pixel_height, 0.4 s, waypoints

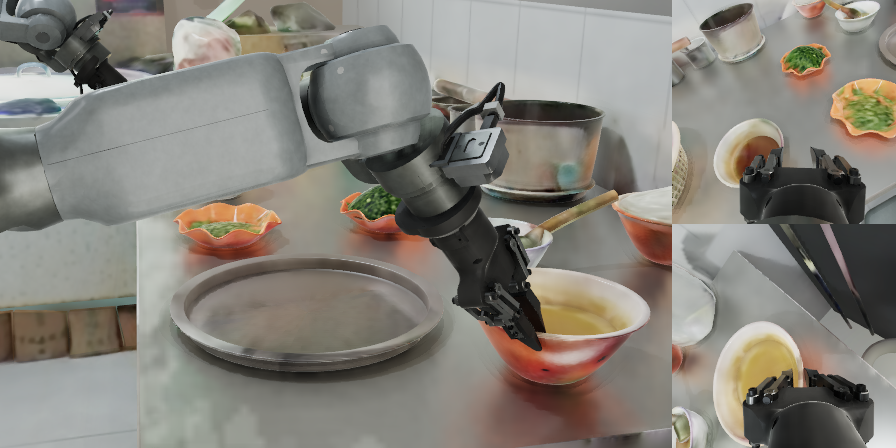R 194 340 724, 56 79 25, -37 51 -78, 18. L -271 294 1385, 73 69 2, -20 23 -95, 41. Camera 413, 0 30 95, 100 -1 0

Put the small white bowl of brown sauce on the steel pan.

R522310105500500500501 L185151096512508507479
